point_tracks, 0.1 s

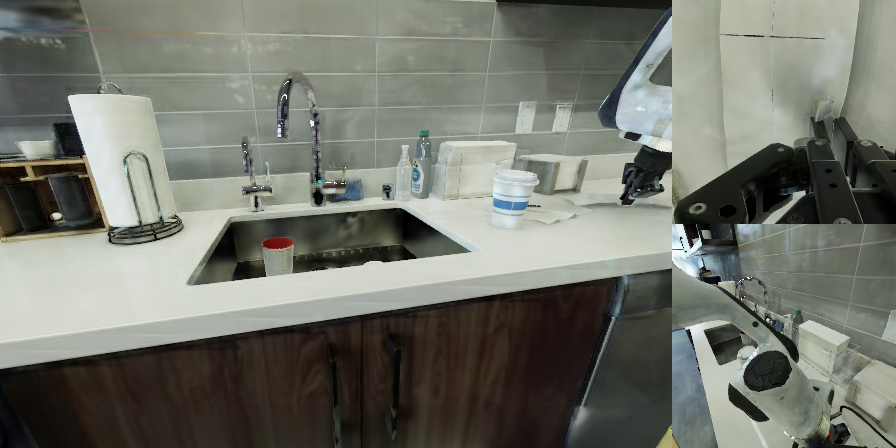R 828 -70 763, 15 73 67, -25 68 -69, 11. Camera 231, -4 -95 -32
0: (654.0, 161.9, 0.683)
1: (624.5, 195.9, 0.774)
2: (629.8, 202.6, 0.753)

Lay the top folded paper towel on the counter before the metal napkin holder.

0: (653.9, 161.9, 0.684)
1: (623.4, 194.6, 0.779)
2: (631.0, 204.1, 0.748)
